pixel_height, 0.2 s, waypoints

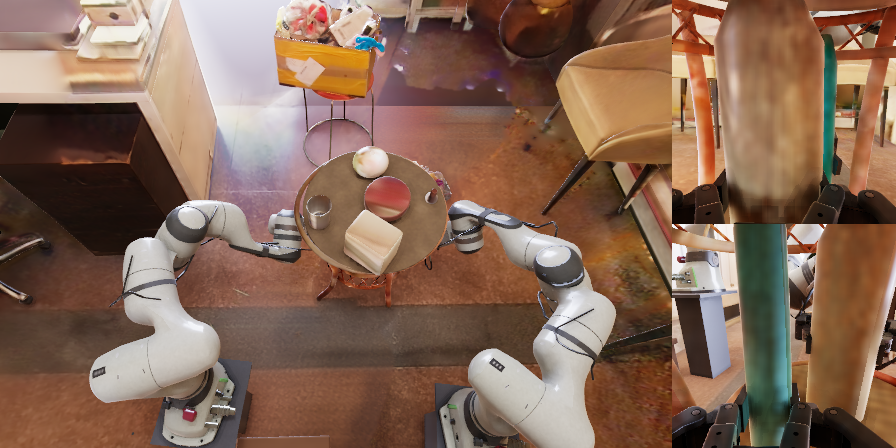R 210 1250 621, -96 14 -23, -23 3 97, 34. L 140 1227 679, 100 2 -9, -9 -5 -99, 65. Camera 1568, 2 86 50, 100 -2 0

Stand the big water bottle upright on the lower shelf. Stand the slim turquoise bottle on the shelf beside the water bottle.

R385251317503498499466 L369234340503499501460
